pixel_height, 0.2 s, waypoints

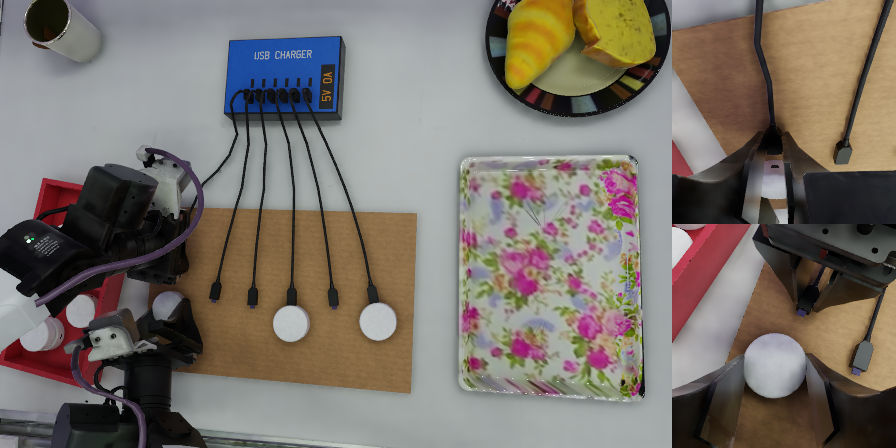R -378 681 -41, -22 39 89, 97 -2 25, 49. L -363 681 28, 3 98 18, 98 1 -20, 12. Camera 705, -19 98 11, 98 19 0

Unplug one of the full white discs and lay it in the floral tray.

R167310025501501499488 L178261024500500500488
